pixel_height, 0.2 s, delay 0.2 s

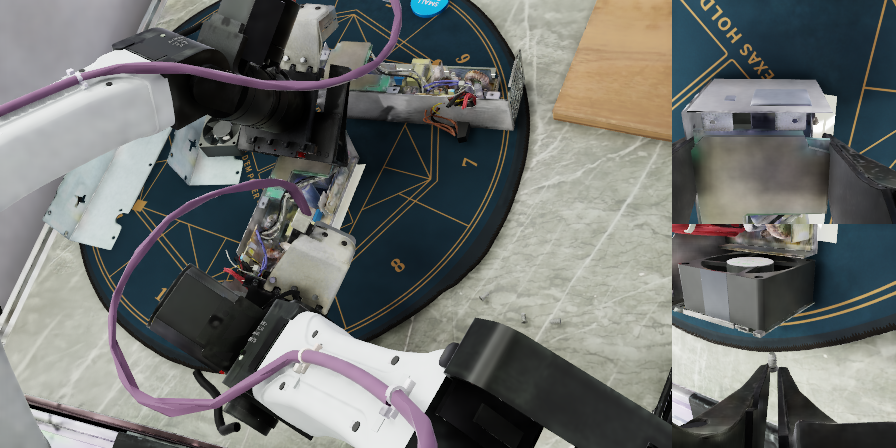R -286 646 245, -31 78 54, 80 53 -30, 5. L -236 648 479, 17 89 42, 93 0 -36, 68. Camera 701, -27 83 48, 95 31 0

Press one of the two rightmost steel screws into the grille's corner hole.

R259348062501500501495 L312148054500495501487
